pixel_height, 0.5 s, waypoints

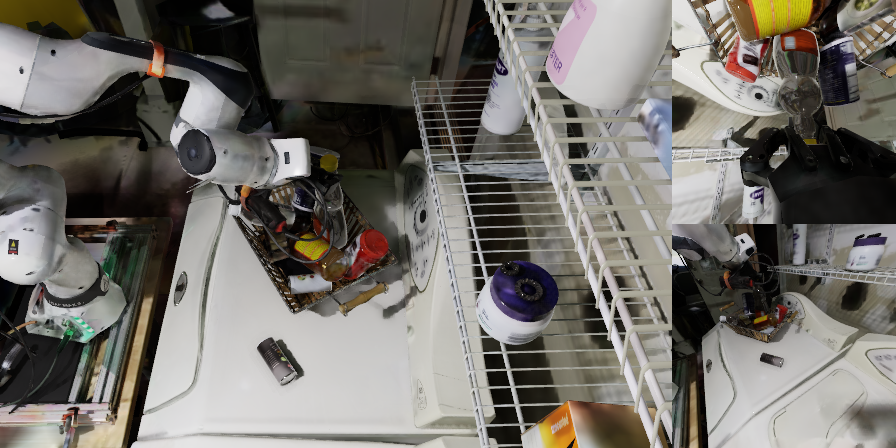R -6 774 714, 59 65 48, -63 -1 78, 32. Camera 1022, 0 80 60, 100 0 0

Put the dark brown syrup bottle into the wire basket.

R332181228499499499468
